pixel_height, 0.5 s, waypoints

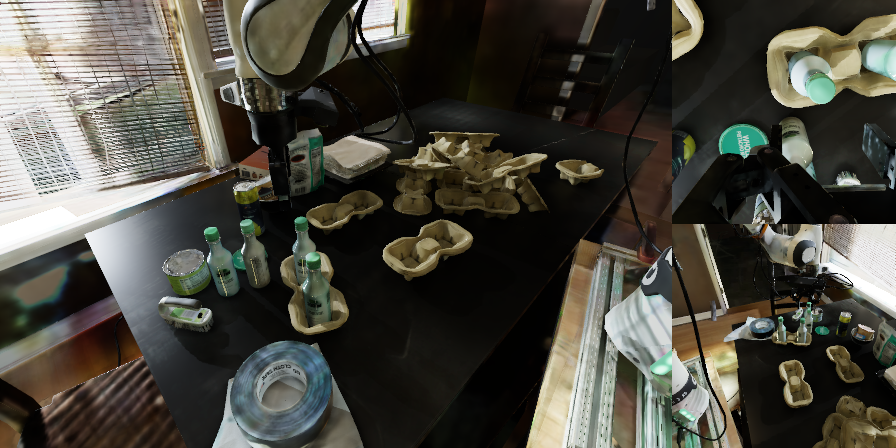R -106 319 533, 1 100 -1, 13 -1 -99, 62. Camera 540, -2 58 81, 100 4 0

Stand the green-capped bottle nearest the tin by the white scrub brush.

R294193231501485501499
